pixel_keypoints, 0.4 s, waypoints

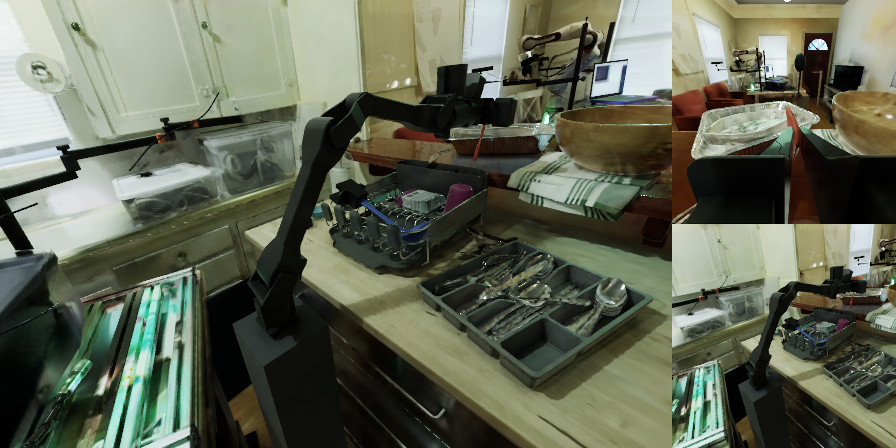R 388 -291 781, 78 -29 56, 62 28 -73, 5. Camera 442, -11 -90 -43

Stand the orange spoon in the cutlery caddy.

R623401561644389552651390560
